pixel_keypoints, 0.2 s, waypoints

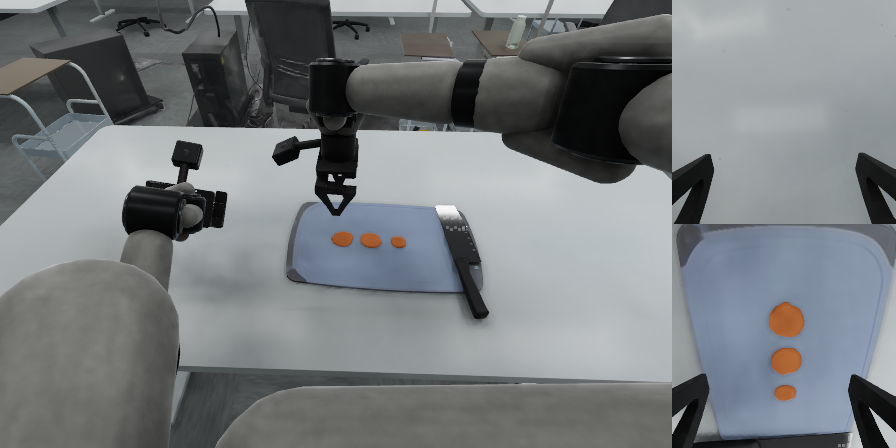R 4 -57 624, 0 70 72, 7 -72 69, 89. L -282 -41 662, -17 -10 98, 97 15 18, 90. Base. Camera 548, 0 -70 -72

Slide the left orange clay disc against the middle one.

R502371500500483503504429497 L341474500387476499333463501
